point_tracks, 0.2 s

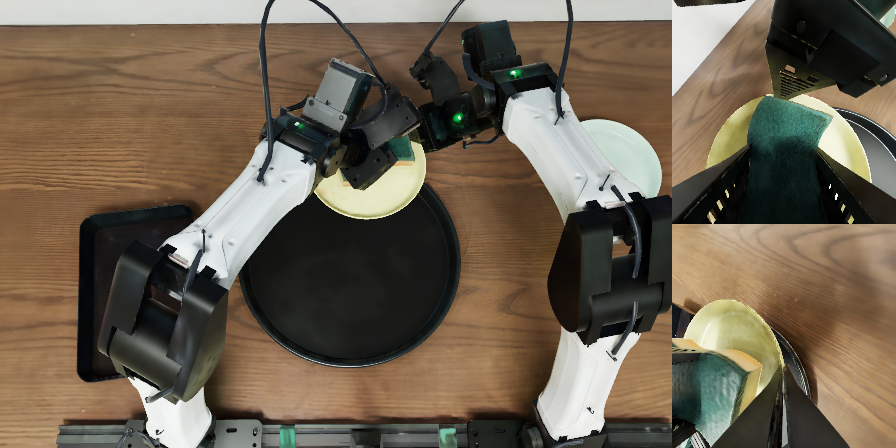R 120 -141 870, -52 9 85, 79 -34 51, 3. L 62 -111 832, 47 -8 88, 54 81 -22, 53. Camera 894, -1 -34 -94
0: (468.3, 113.7, 0.768)
1: (407.8, 135.2, 0.864)
2: (418.4, 131.4, 0.876)
10: (339.8, 145.9, 0.726)
11: (391.1, 168.8, 0.824)
12: (364.2, 130.6, 0.839)

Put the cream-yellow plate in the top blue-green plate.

0: (468.7, 115.4, 0.769)
1: (410.5, 136.9, 0.868)
2: (419.8, 133.4, 0.878)
10: (325.3, 132.4, 0.666)
11: (375.5, 144.9, 0.767)
12: (362.2, 126.0, 0.774)
